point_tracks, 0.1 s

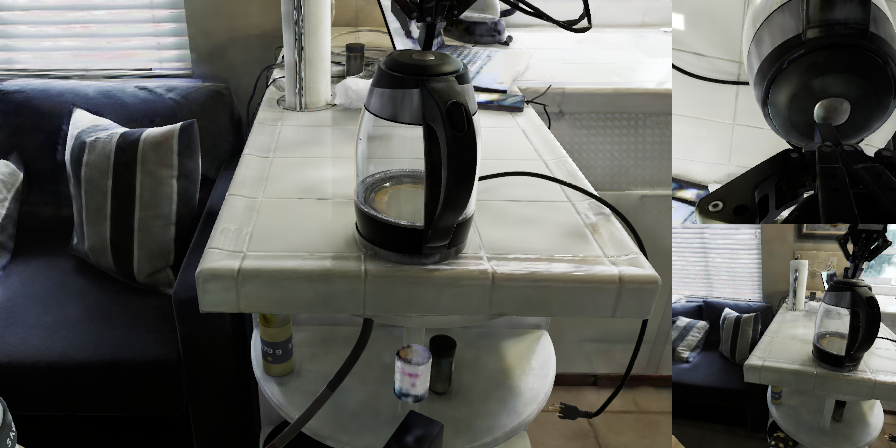R 105 -217 732, -6 65 76, -98 9 -15, 0. Camera 753, 0 -87 -49
0: (445.9, -65.5, 0.641)
1: (434.6, 37.2, 0.733)
2: (418.1, 38.0, 0.730)

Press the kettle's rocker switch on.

0: (464.1, -85.6, 0.587)
1: (447.9, 28.3, 0.679)
2: (430.2, 29.0, 0.676)
